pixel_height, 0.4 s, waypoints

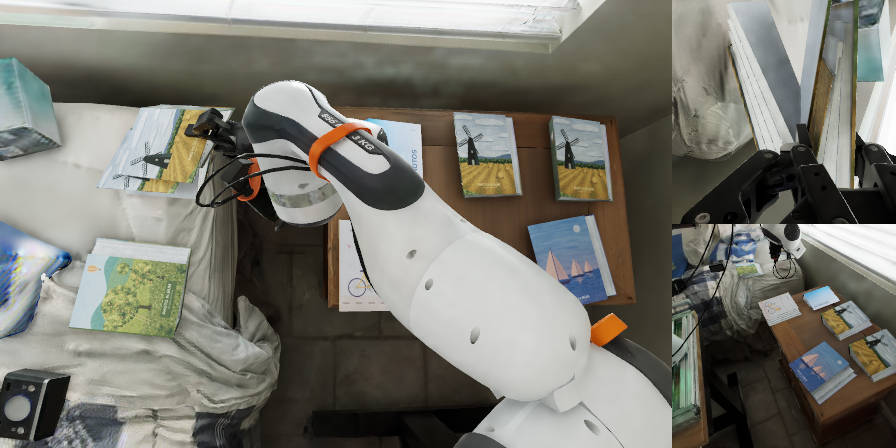R -171 748 267, -83 51 24, -45 -85 27, 28. Camera 876, 8 98 16, 100 -8 0

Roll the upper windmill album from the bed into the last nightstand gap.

R295156153440542509472
